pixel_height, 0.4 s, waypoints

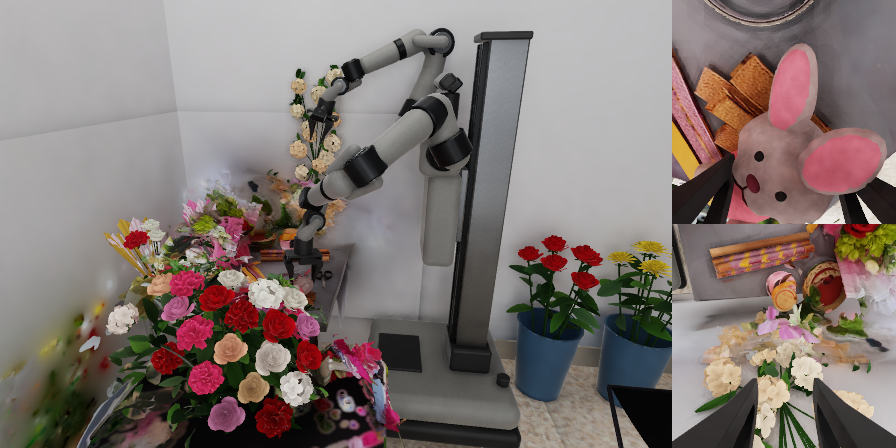R -66 204 1405, -29 96 4, -95 -29 13, 34. L -100 577 1088, -5 99 -11, 95 8 29, 61. Camera 631, 0 34 94, 100 0 0

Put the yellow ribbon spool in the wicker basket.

R317139427500500500501 L302272079502499500517
